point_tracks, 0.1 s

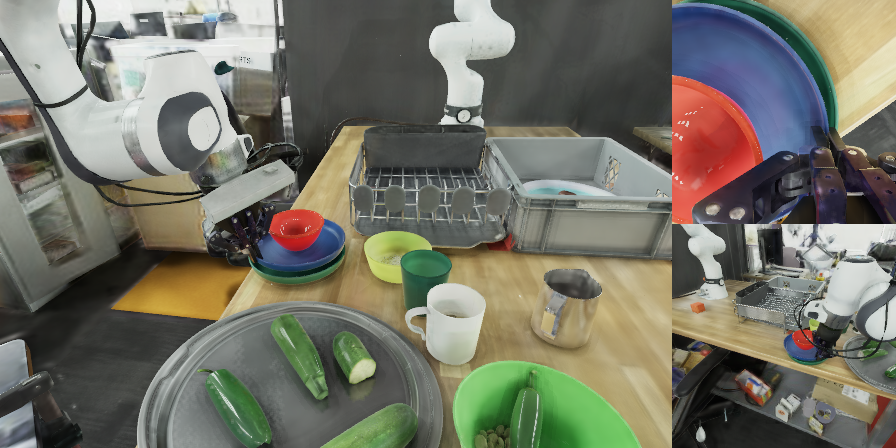R -147 55 694, 20 80 56, -78 47 -40, 5. Camera 408, -5 -88 -46
0: (231.0, 198.3, 0.627)
1: (260.6, 250.7, 0.699)
2: (248.5, 257.8, 0.689)

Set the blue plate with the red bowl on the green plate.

0: (228.8, 204.0, 0.623)
1: (257.8, 257.1, 0.693)
2: (248.1, 262.8, 0.685)
